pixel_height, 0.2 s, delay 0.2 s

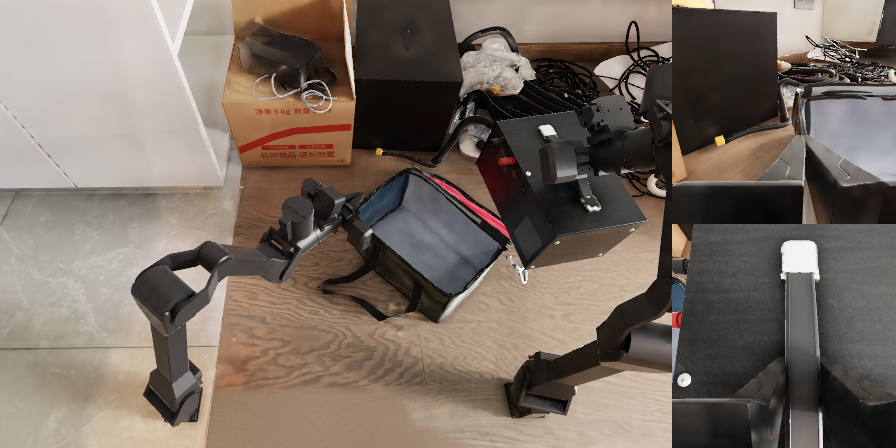R 403 542 463, -12 82 56, 98 1 19, 15. L 52 721 517, 72 10 69, 69 0 -72, 0. Camera 881, 0 85 53, 100 0 0

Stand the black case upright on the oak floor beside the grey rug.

R620168327500521501485 L363189188481500520545
